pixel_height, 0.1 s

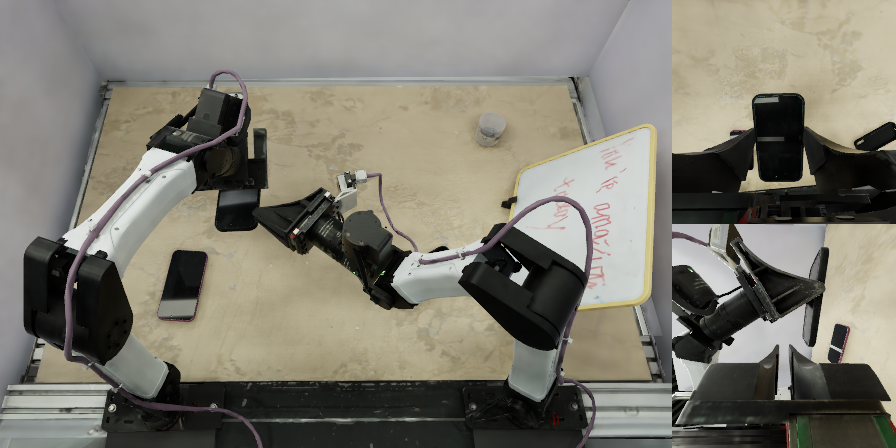R -121 756 434, -79 0 62, 3 100 4, 13. L -177 796 526, 6 83 55, 100 -7 0, 75. Camera 957, 0 88 48, 100 0 0

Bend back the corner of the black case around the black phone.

R268222184499496498499 L240179161501499500483
